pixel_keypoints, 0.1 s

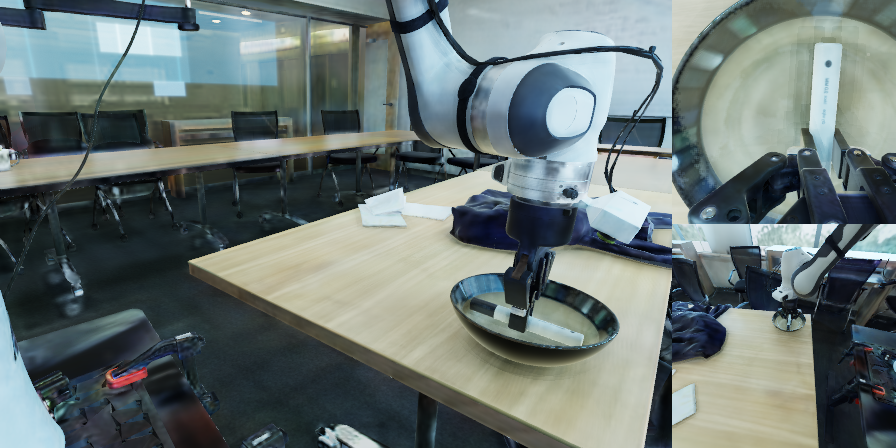R 250 127 547, -3 95 30, -66 21 -73, 18. Camera 321, 0 -96 -29

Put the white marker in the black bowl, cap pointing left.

R697516501687637490681646509
